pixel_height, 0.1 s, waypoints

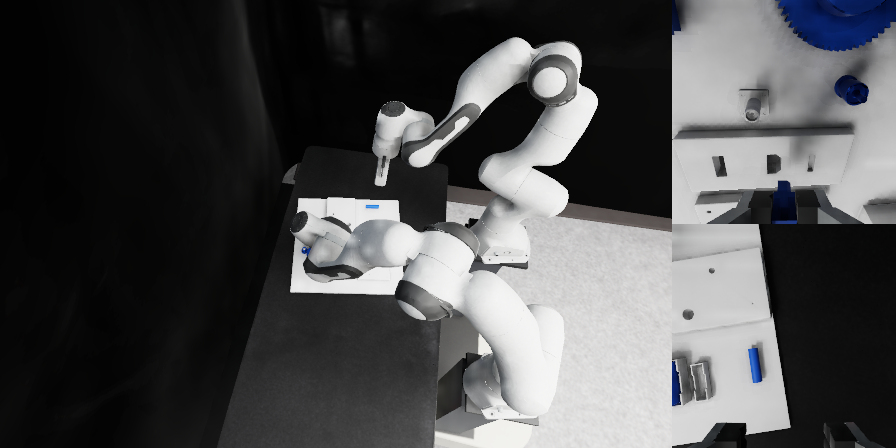R 160 1125 913, -3 100 -2, 18 2 98, 40. L 25 1242 642, 47 88 7, -1 -8 100, 11. Camera 1298, 0 85 53, 100 0 0

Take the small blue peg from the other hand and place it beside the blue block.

R381171173502500497501 L342257049500504501489
